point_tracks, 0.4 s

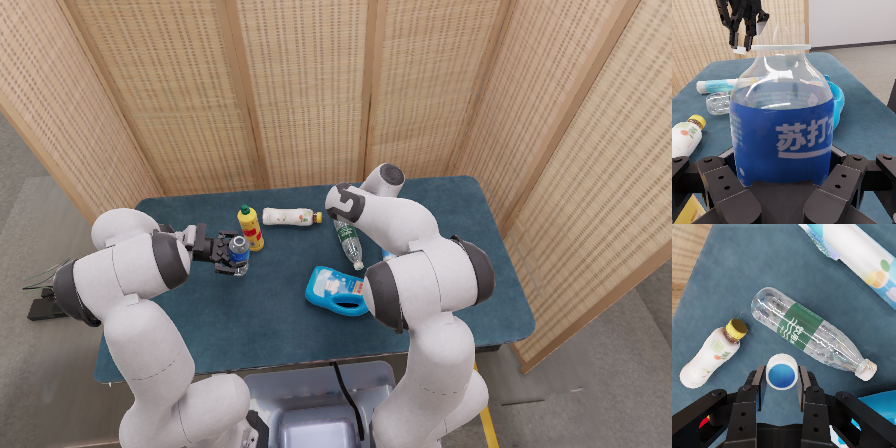R 54 -19 1305, -27 33 91, 65 75 -8, 27. L -284 95 1256, 93 14 33, 6 85 -52, 52. Camera 1252, 1 -57 -82
0: (364.8, 204.6, 1.197)
1: (347.9, 212.8, 1.307)
2: (357.4, 223.6, 1.304)
10: (206.1, 249.7, 1.216)
11: (245.1, 264.6, 1.237)
12: (246.5, 244.1, 1.275)

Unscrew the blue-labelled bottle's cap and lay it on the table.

0: (366.9, 195.3, 1.322)
1: (363.1, 214.1, 1.426)
2: (365.0, 218.5, 1.416)
10: (205.1, 260.0, 1.277)
11: (243.3, 264.7, 1.288)
12: (243.8, 255.9, 1.307)
